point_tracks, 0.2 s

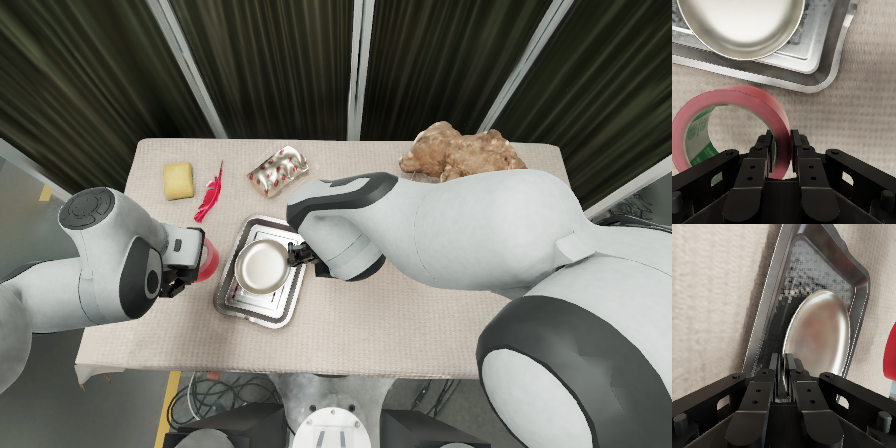R -95 86 833, -62 37 69, -77 -16 -61, 6. L -317 108 759, 1 39 92, -2 92 -39, 14. Camera 837, -1 -39 -92
0: (326.4, 243.8, 0.750)
1: (300.0, 261.4, 0.841)
2: (290.5, 260.4, 0.825)
10: (161.2, 257.2, 0.649)
11: (185.5, 282.6, 0.752)
12: (188.5, 266.8, 0.766)

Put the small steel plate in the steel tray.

0: (331.9, 240.7, 0.736)
1: (307.0, 259.5, 0.830)
2: (293.0, 258.0, 0.807)
10: (161.0, 257.4, 0.649)
11: (186.1, 279.3, 0.755)
12: (187.8, 270.1, 0.763)
